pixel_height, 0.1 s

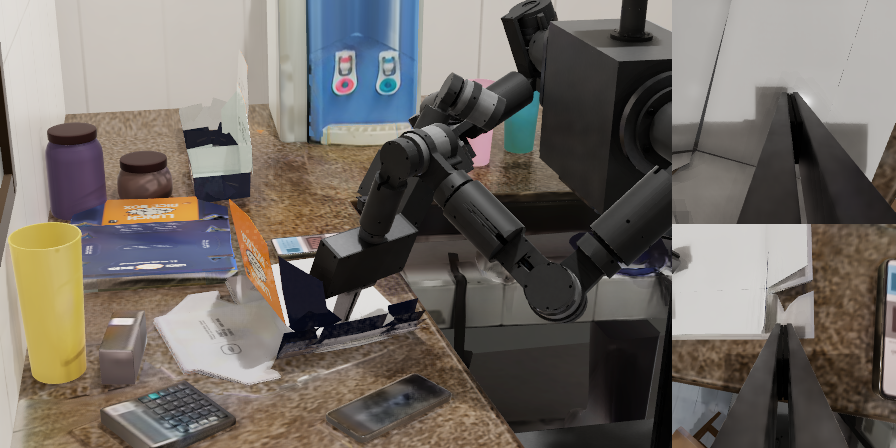R 48 744 1697, -46 86 -21, -39 2 92, 0. L 10 770 1526, -25 92 29, 76 0 65, 0. Camera 796, 0 38 93, 100 0 0

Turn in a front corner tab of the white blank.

R367253052501496502500 L343311026
